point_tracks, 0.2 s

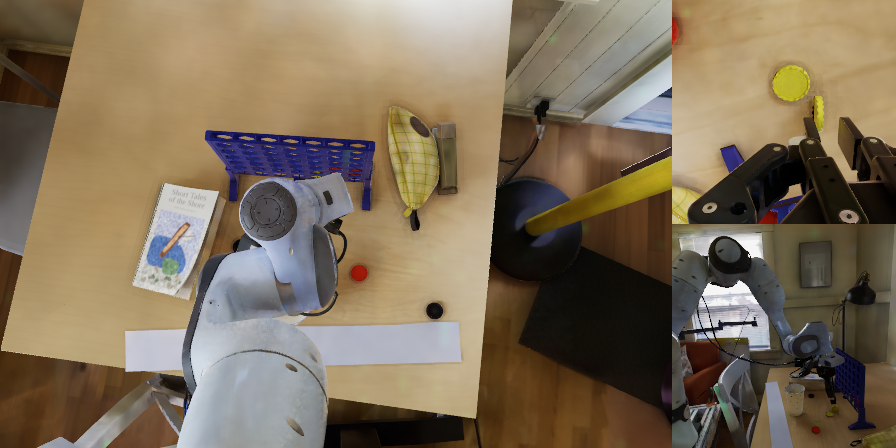R -46 -21 924, 10 -2 99, -91 -40 8, 22. Camera 968, 0 -16 -99
0: (299.9, 212.5, 0.805)
1: (321.2, 217.3, 0.923)
2: (300.7, 208.2, 0.926)

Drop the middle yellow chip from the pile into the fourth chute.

0: (299.5, 212.4, 0.804)
1: (320.6, 217.1, 0.922)
2: (300.5, 208.0, 0.925)
